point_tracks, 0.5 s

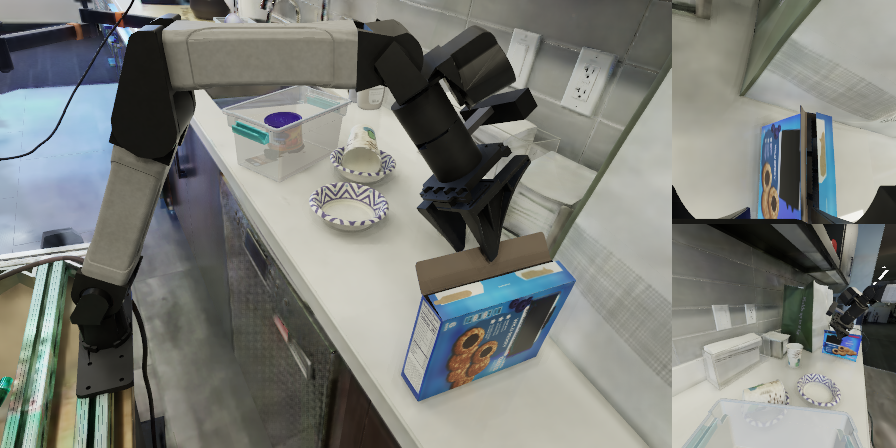R 166 29 528, 59 73 35, 42 10 -90, 53. Camera 463, 9 -82 -56
0: (421.5, 171.4, 0.486)
1: (452.7, 243.2, 0.561)
2: (495.0, 252.4, 0.495)

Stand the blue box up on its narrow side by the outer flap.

0: (420.1, 180.9, 0.490)
1: (452.4, 250.5, 0.565)
2: (493.5, 260.4, 0.500)
